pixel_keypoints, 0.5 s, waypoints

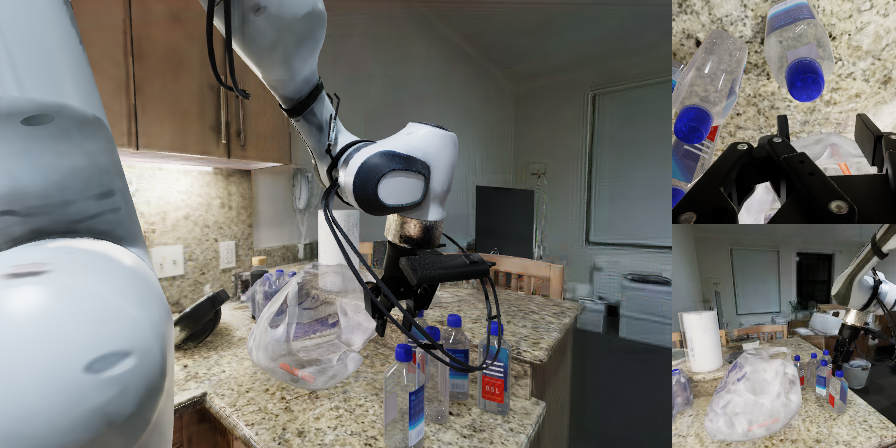R 104 185 583, -10 94 33, -92 4 -39, 53. Camera 435, -1 -100 -7

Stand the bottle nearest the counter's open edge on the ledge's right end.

R587558433589646445555654454
